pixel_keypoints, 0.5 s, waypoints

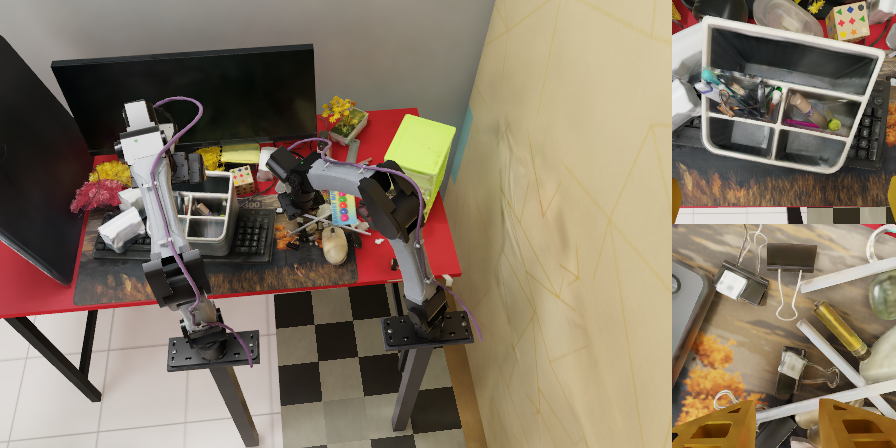R -96 -34 1492, -13 32 94, 90 -37 25, 25. L -353 -103 1248, -3 13 99, 99 -10 5, 93. Camera 1265, 0 -58 -82

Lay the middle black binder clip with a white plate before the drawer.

R466462523454489522473481521 L323409500365425500310433500
